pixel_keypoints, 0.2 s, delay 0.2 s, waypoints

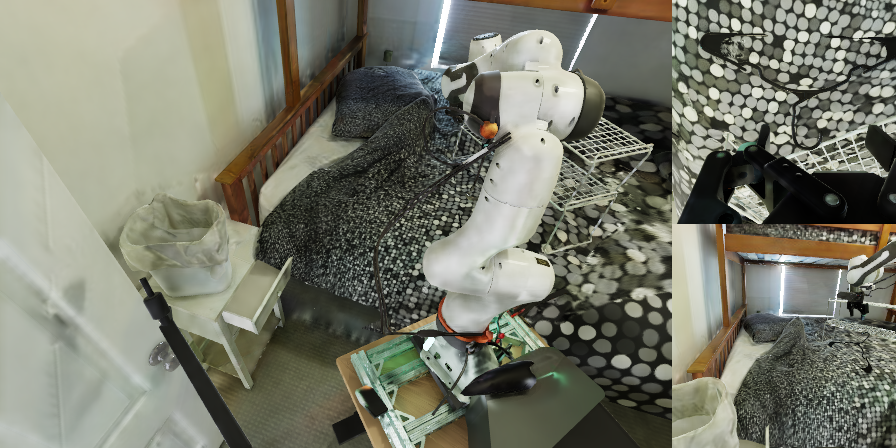R 491 -269 1214, 24 69 68, 12 -72 69, 88. Camera 970, 0 -69 -72

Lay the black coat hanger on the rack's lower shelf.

R648333500650395499645368499
